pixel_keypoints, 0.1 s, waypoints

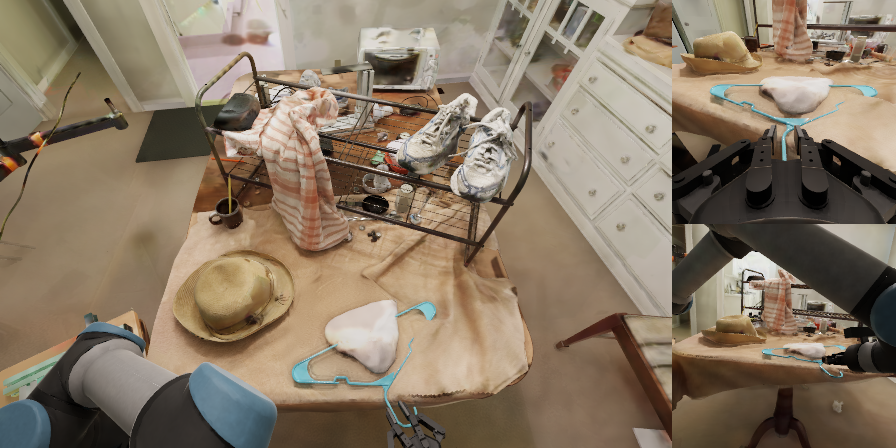R 137 419 683, -38 -43 82, 91 -35 24, 23. Camera 849, -1 -59 -81

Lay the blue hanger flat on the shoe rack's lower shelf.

R592863540552791536566778533
